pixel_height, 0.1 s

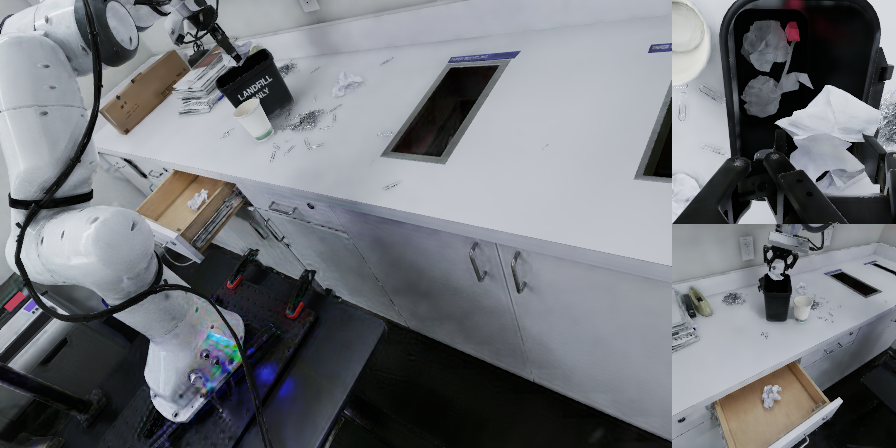R -488 340 1181, 3 97 22, -39 -19 90, 55. Camera 548, -31 66 69, 91 42 0

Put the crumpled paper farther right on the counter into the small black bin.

R235055206500500501460
